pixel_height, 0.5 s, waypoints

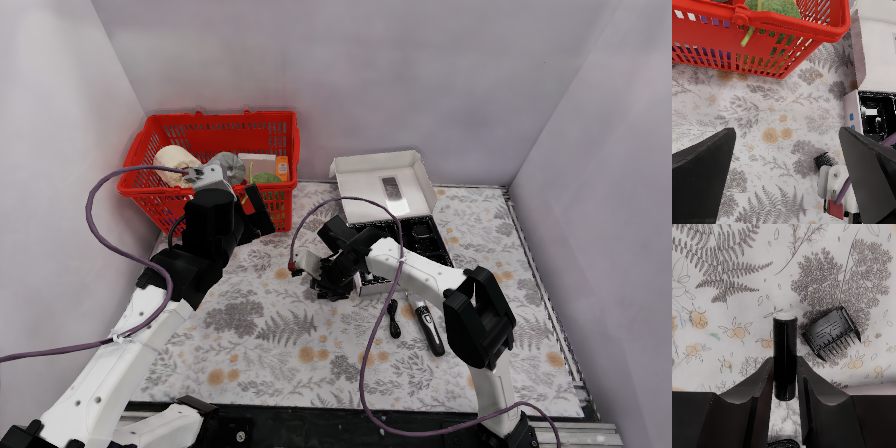R 5 796 394, -46 89 -1, 4 3 100, 18. L -174 556 445, -1 41 91, 95 -28 14, 85. Camera 858, 2 79 62, 100 -2 0

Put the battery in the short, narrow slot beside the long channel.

R374241134504595499482 L247219302500500500500
